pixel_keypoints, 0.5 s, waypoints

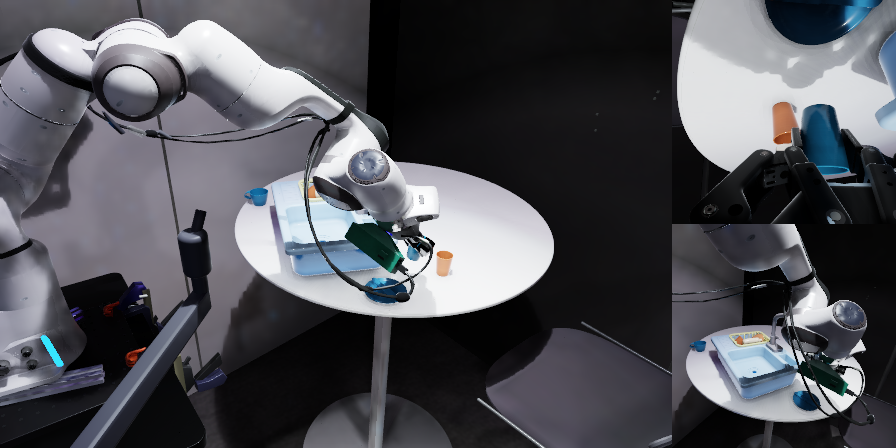R 181 51 1100, 37 44 82, -64 -51 57, 39. Camera 673, 0 -88 -48

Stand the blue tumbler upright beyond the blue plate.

R575547529595574536587569516
